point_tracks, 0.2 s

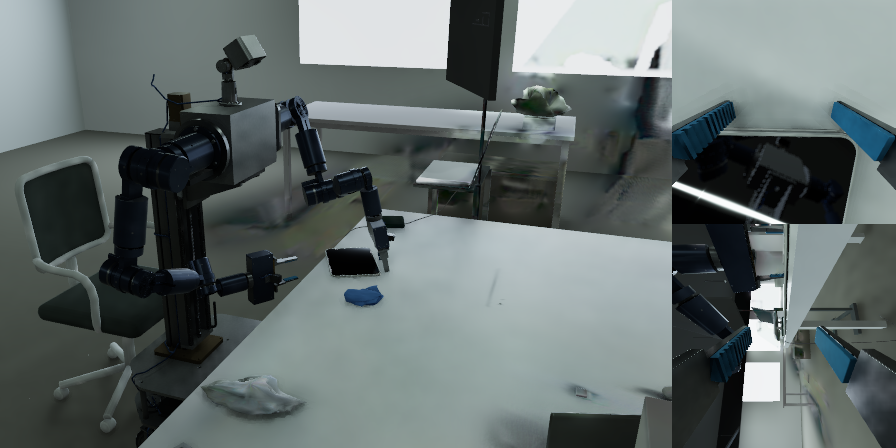R -140 146 2060, 83 -19 53, 0 94 34, 62. L 159 127 2093, 21 91 36, 12 35 -93, 91. Camera 852, 0 -94 -34
0: (260.9, 277.0, 1.996)
1: (293.2, 257.0, 2.046)
2: (293.7, 279.9, 2.074)
10: (376.9, 229.5, 2.049)
11: (386.8, 268.9, 2.041)
12: (380.5, 255.5, 2.144)

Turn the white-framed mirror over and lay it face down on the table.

0: (261.2, 276.8, 1.997)
1: (293.6, 257.1, 2.047)
2: (294.1, 279.7, 2.074)
10: (376.1, 229.1, 2.048)
11: (386.0, 268.6, 2.040)
12: (379.7, 255.1, 2.144)
